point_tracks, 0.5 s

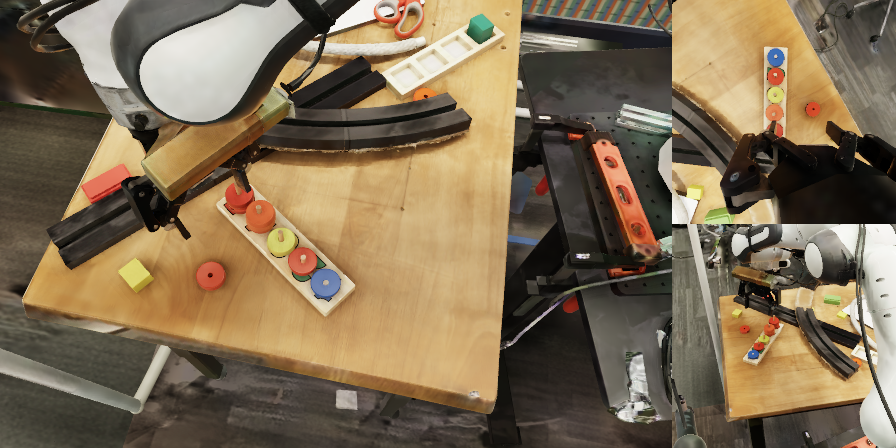R -141 -14 620, 15 61 78, -71 62 -34, 82. Camera 634, 0 -45 -89
0: (176.8, 137.0, 0.526)
1: (249.2, 186.5, 0.637)
2: (180.9, 239.1, 0.602)

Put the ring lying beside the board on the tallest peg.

0: (165.9, 210.1, 0.554)
1: (239.8, 243.9, 0.664)
2: (173.5, 297.4, 0.632)
